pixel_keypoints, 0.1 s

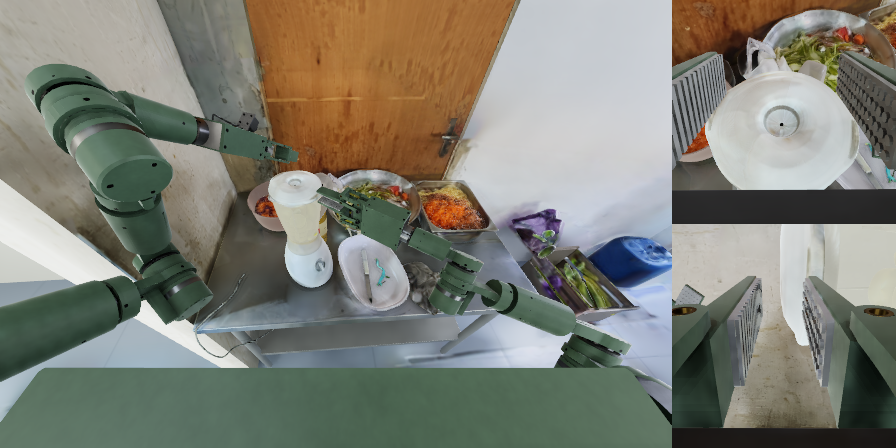R -29 -70 579, -82 -41 41, 2 68 73, 22. L -126 -164 531, 34 -14 93, 91 30 -28, 60. Base. Head 0 48. Camera 804, 0 -68 -74

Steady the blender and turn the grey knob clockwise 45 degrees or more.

R531487495489447490490470500 L410381500462401498431389501 B500500500 E500499
